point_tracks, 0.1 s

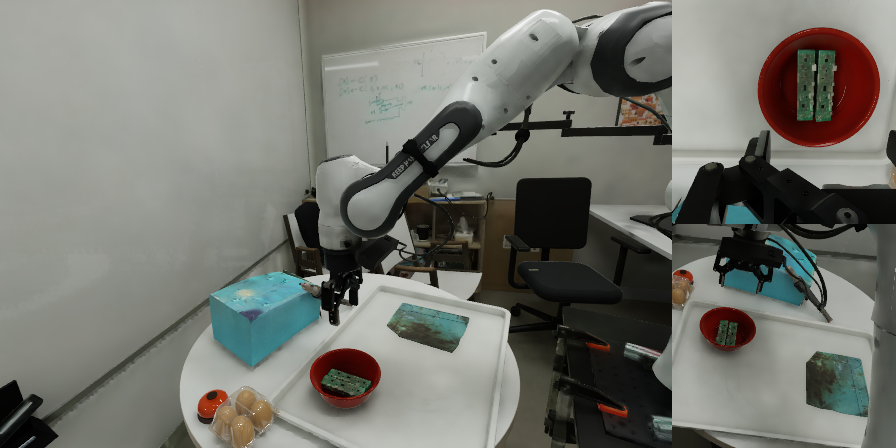R 19 200 723, 5 96 27, -49 26 -83, 88. Camera 590, -5 -96 -27
0: (341.9, 264.1, 0.690)
1: (355.3, 303.0, 0.767)
2: (332.5, 326.9, 0.678)

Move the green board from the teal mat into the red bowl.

0: (343.8, 262.5, 0.688)
1: (356.7, 301.7, 0.765)
2: (334.0, 325.4, 0.676)
